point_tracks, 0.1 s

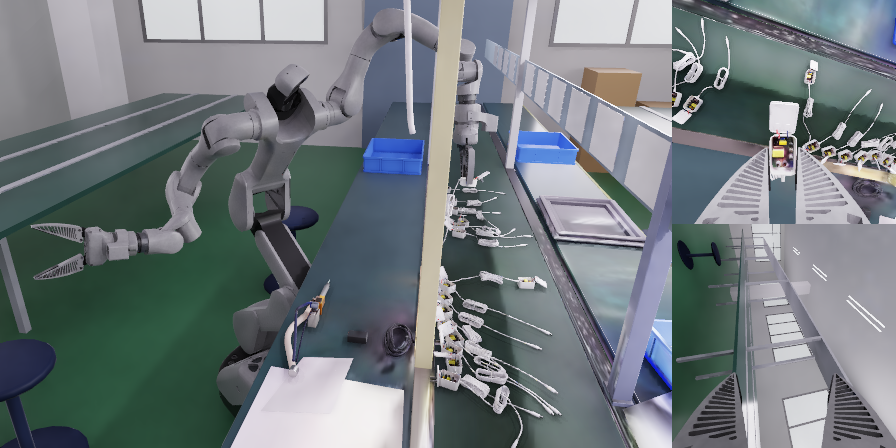R -753 71 1263, -78 7 -62, 6 -98 -18, 119. L 427 -147 1635, 6 97 25, 7 25 -97, 35. Base. Head 32 44. Camera 822, 0 -92 -39
0: (88.8, 247.5, 1.338)
1: (38.4, 278.8, 1.276)
2: (35.6, 225.1, 1.251)
10: (467.2, 141.8, 1.604)
11: (469.8, 180.3, 1.608)
12: (464.4, 177.6, 1.661)
base: (0.000, 0.000, 0.000)
head: (0.557, 0.761)

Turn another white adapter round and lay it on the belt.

0: (88.8, 247.5, 1.338)
1: (38.5, 278.8, 1.276)
2: (35.6, 225.1, 1.251)
10: (467.2, 142.1, 1.605)
11: (468.2, 180.4, 1.610)
12: (465.5, 178.0, 1.658)
head: (0.556, 0.759)
